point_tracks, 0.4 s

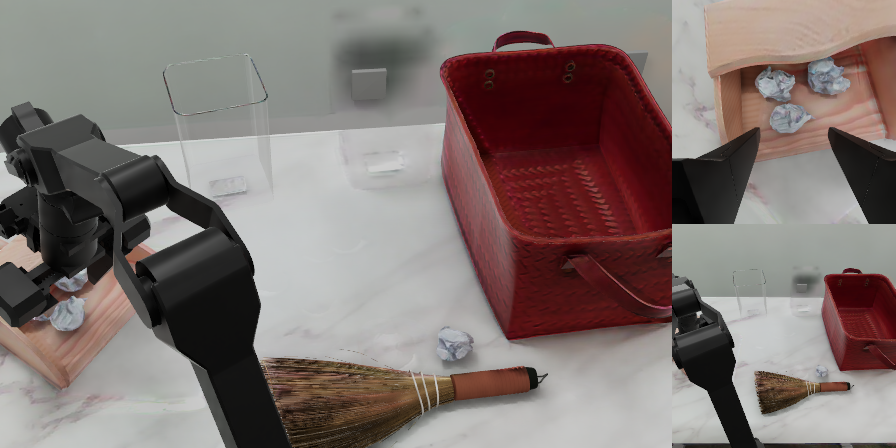R -303 78 953, -24 60 76, 62 -51 60, 62. Camera 762, 0 -74 -67
0: (69.7, 230.2, 0.861)
1: (40.4, 313.7, 0.928)
2: (98.6, 273.0, 0.977)

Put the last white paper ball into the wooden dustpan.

0: (69.8, 225.9, 0.855)
1: (38.1, 311.8, 0.920)
2: (100.8, 268.2, 0.973)
